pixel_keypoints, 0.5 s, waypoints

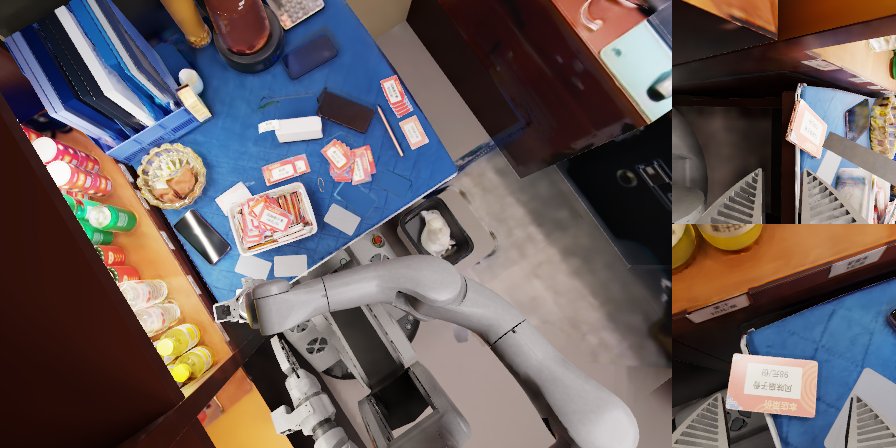R -235 206 1001, -32 16 93, -22 -97 9, 98. L -154 323 995, -50 -57 65, -33 -56 -76, 29. Camera 1080, 0 -9 -100

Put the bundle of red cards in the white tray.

R420625522417655518412587520 L463735500438673497448684503
